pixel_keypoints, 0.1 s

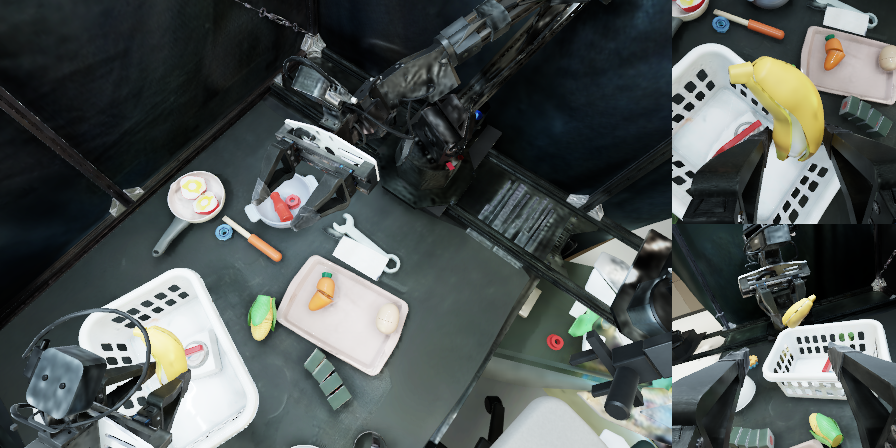R -70 -18 445, -62 72 -31, -75 -45 48, 59. L -207 185 453, 32 -30 90, 94 21 -27, 35. Camera 707, 0 -39 -92

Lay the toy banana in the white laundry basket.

R503389518467506522423464528 L238855485342749510311740499
